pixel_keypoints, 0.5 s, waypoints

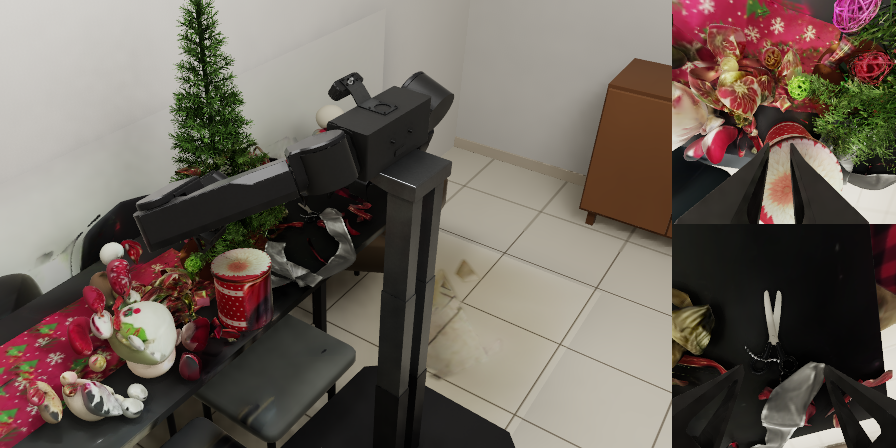R -66 -84 2333, -6 76 65, 86 -29 43, 92. L -348 61 1831, -27 69 67, 43 -53 73, 23. Base. Camera 2069, 0 -83 -56

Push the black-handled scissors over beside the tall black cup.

R482421500467469501494458499 L377492497373535495366546497 B500500500
